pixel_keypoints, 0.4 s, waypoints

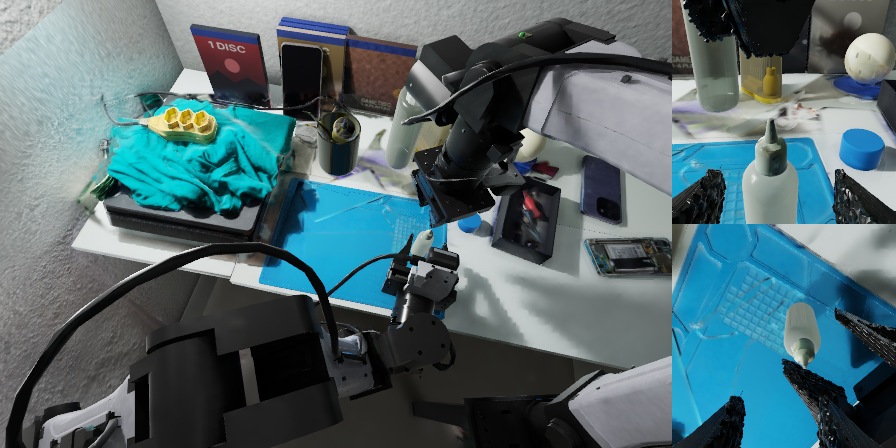R 144 -19 487, -3 44 90, 32 85 -41, 37. L 149 36 539, 31 -82 48, 95 28 -13, 53. Camera 549, 2 -47 -88

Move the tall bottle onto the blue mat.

R627368477584420486614462499 L561663426608566430555538439
